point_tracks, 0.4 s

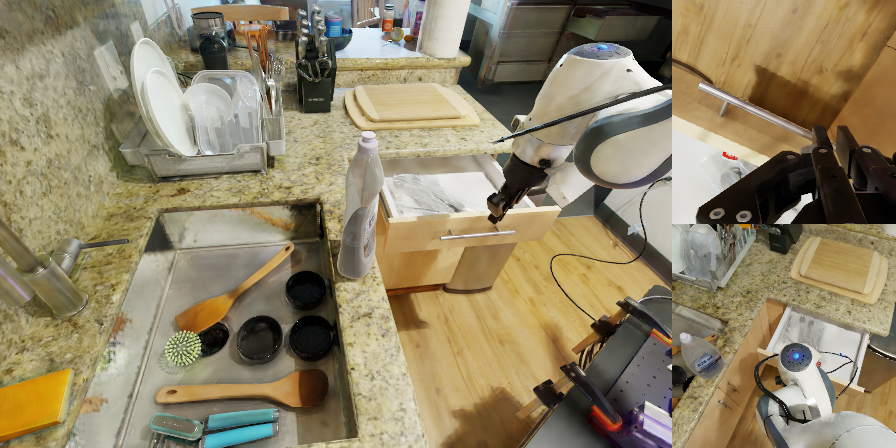R 350 -17 709, -4 65 76, -82 41 -40, 13. Camera 504, 2 -73 -68
0: (523.0, 174.0, 0.618)
1: (501.2, 213.2, 0.716)
2: (491.8, 219.2, 0.703)

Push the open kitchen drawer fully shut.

0: (509.8, 213.9, 0.707)
1: (492.7, 248.3, 0.795)
2: (485.2, 249.4, 0.792)
